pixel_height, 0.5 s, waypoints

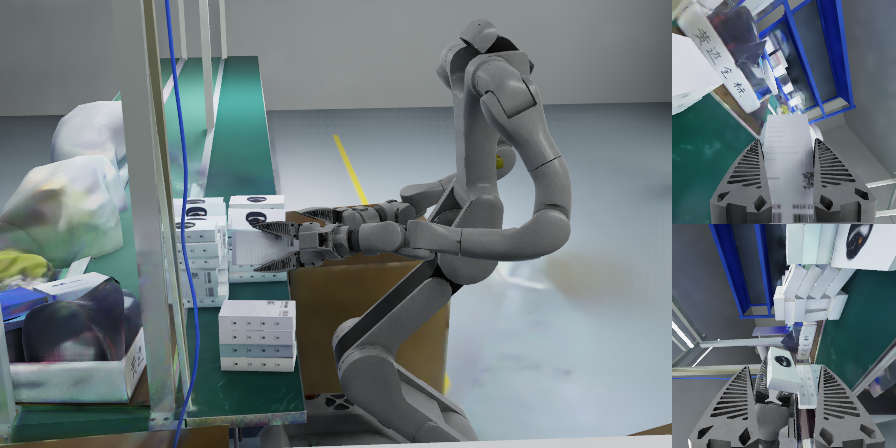R -87 713 1857, -78 -3 -63, 0 100 -4, 119. L -184 691 1721, -92 21 32, -5 -90 44, 93. Camera 896, 0 34 94, 100 0 0

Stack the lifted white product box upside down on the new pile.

R281266146498471474501 L252261209439518480460
